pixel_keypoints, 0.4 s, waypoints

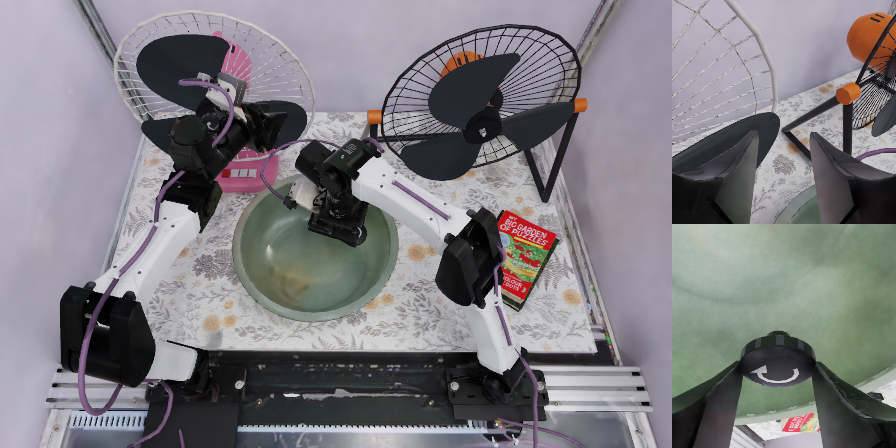R 37 16 934, -5 41 91, 30 -86 40, 52. L -119 -212 828, 56 -75 34, 82 45 -36, 39. Camera 966, -1 -51 -86

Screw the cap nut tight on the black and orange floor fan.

R582454442560476473561453444 L445377510508344487493322497
